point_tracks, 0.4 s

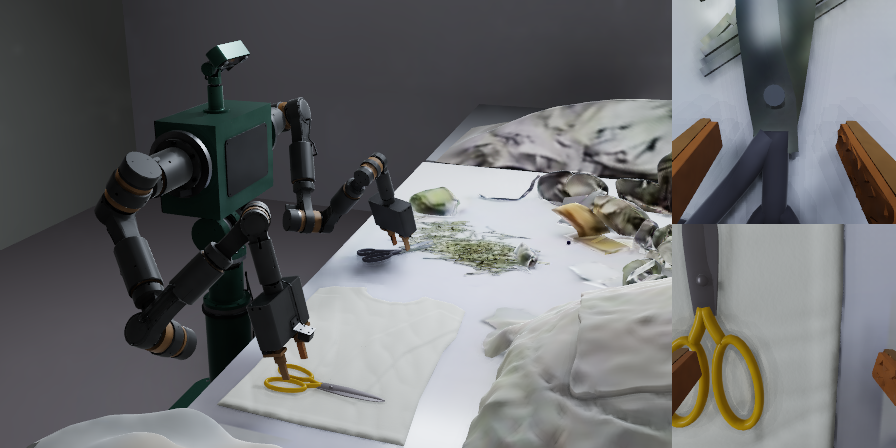R -79 262 1379, 24 94 24, -37 31 -87, 72. L 188 57 2126, 27 81 52, 62 27 -74, 46. Camera 815, 0 -94 -34
0: (277.6, 304.5, 1.351)
1: (304.0, 351.3, 1.420)
2: (283.6, 374.7, 1.339)
10: (391.2, 209.7, 2.064)
11: (408.5, 247.0, 2.102)
12: (392.9, 240.5, 2.151)

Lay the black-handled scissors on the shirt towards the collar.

0: (278.6, 304.4, 1.352)
1: (304.7, 350.9, 1.422)
2: (284.5, 374.6, 1.341)
10: (391.5, 211.6, 2.066)
11: (408.4, 248.7, 2.104)
12: (393.1, 242.2, 2.152)
